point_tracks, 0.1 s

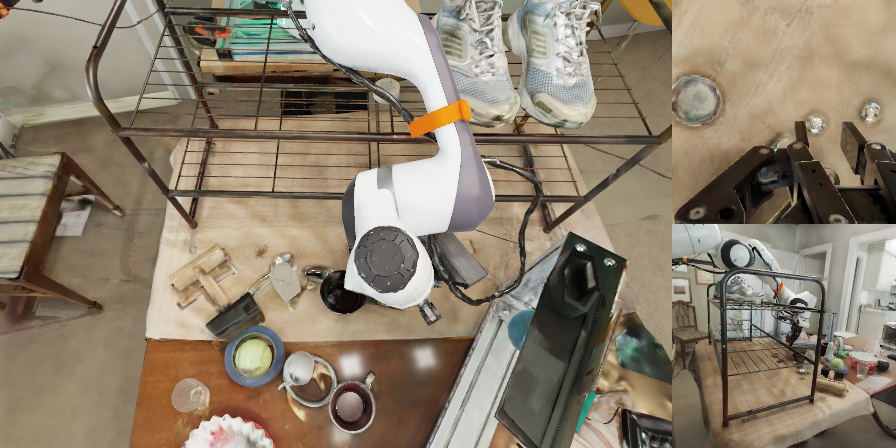R 154 131 699, 29 28 92, 50 77 -39, 32. Camera 739, 0 -45 -89
0: (409.1, 284.5, 0.589)
1: (408.1, 281.1, 0.709)
2: (423.9, 303.8, 0.689)

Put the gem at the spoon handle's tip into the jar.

0: (409.0, 282.6, 0.590)
1: (408.1, 279.2, 0.710)
2: (423.8, 301.7, 0.690)
